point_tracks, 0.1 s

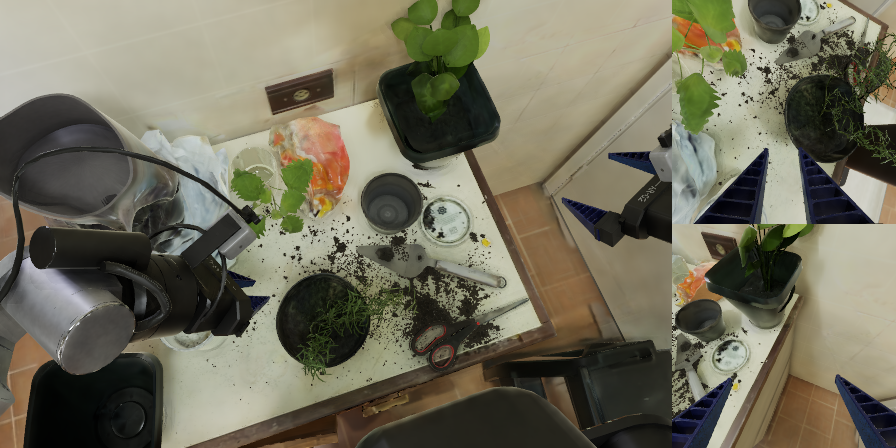R 370 -66 713, -54 -40 74, 75 -64 20, 103. L -107 91 672, 50 4 86, 67 61 -42, 32. Camera 840, 0 -32 -95
0: (679.3, 210.2, 0.624)
1: (563.8, 205.4, 0.701)
2: (618.7, 152.7, 0.725)
10: (190.7, 298.0, 0.568)
11: (268.9, 303.4, 0.661)
12: (246.2, 278.0, 0.683)

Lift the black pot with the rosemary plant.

10: (229.5, 292.1, 0.625)
11: (296.3, 297.9, 0.718)
12: (274.4, 275.1, 0.739)
